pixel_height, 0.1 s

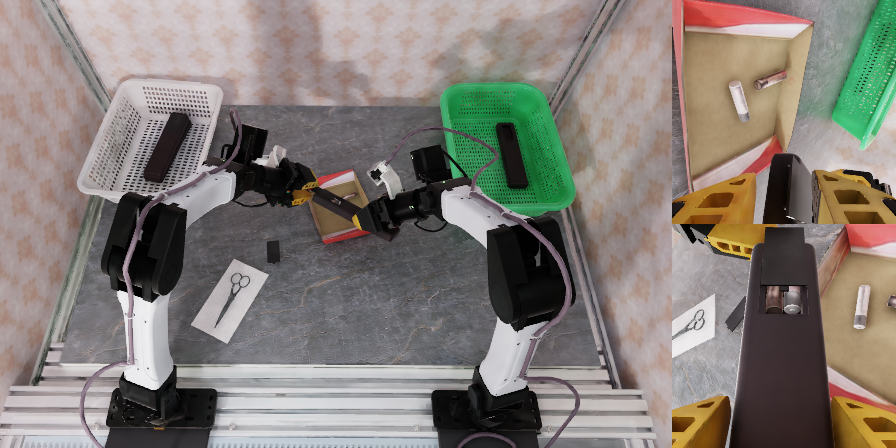R 59 876 512, -79 60 14, 51 51 69, 47. L -49 882 584, 76 60 22, 52 -78 34, 27. Camera 981, 0 87 49, 100 0 0

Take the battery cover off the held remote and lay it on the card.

R362216105500500500453 L314190097484486496498
